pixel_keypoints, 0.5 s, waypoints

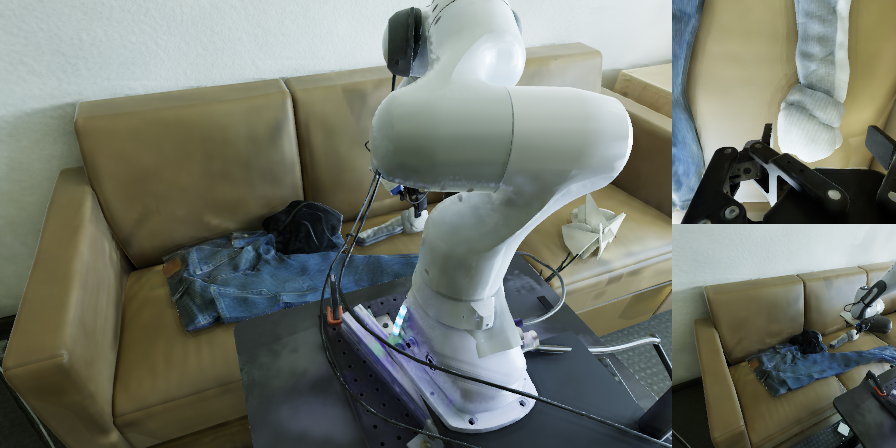R 231 -48 1315, 13 72 68, -36 -60 71, 89. Camera 918, 0 -76 -65

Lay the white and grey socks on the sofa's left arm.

R573453531581511533567483526
